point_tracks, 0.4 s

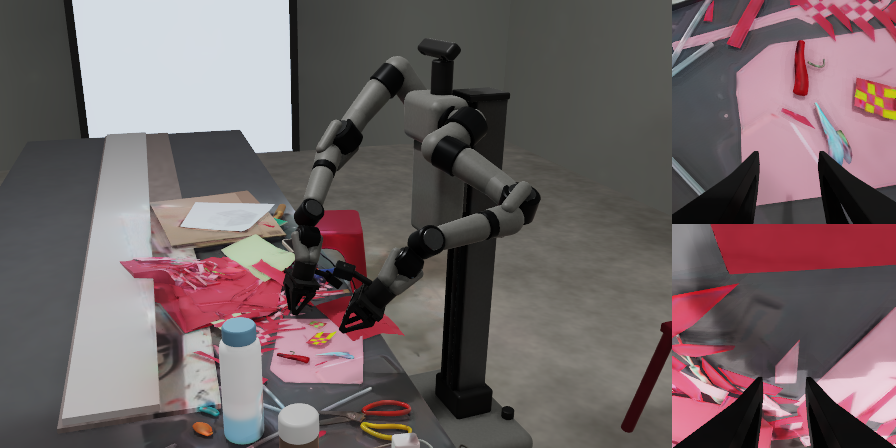R -109 219 1795, -25 94 24, 39 32 -86, 27. L 22 217 1507, -66 66 35, 17 -33 93, 38. Camera 841, 0 -94 -34
0: (305.1, 265.7, 1.767)
1: (291.0, 304.8, 1.816)
2: (297.0, 312.5, 1.775)
10: (383.9, 289.2, 1.464)
11: (348.0, 317.9, 1.534)
12: (343.9, 330.2, 1.480)

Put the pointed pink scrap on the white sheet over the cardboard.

0: (305.2, 266.4, 1.767)
1: (291.1, 305.3, 1.816)
2: (297.3, 313.2, 1.775)
10: (382.7, 287.2, 1.455)
11: (347.9, 316.8, 1.525)
12: (343.6, 329.5, 1.471)
